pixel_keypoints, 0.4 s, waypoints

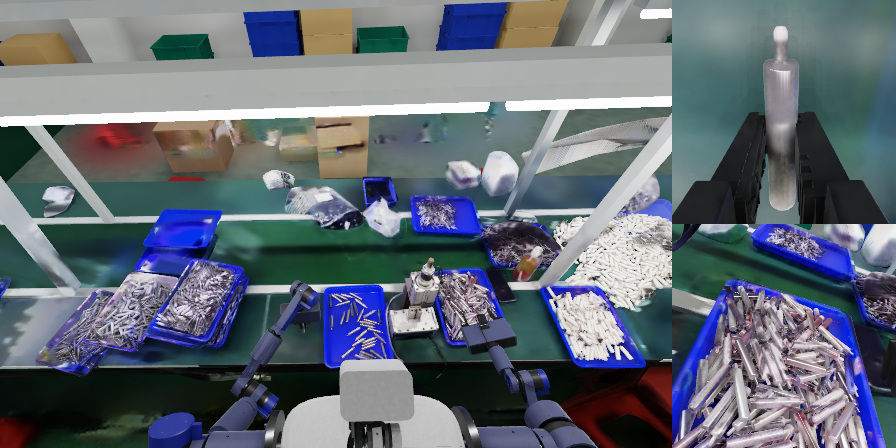R 513 330 1186, 2 -45 89, 94 -28 -17, 82. L -134 418 1339, 2 69 72, 100 -8 5, 10. Camera 1310, -3 -67 -74

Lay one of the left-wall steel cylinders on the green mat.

R653672500626639500654629500 L441626521448649517444649518
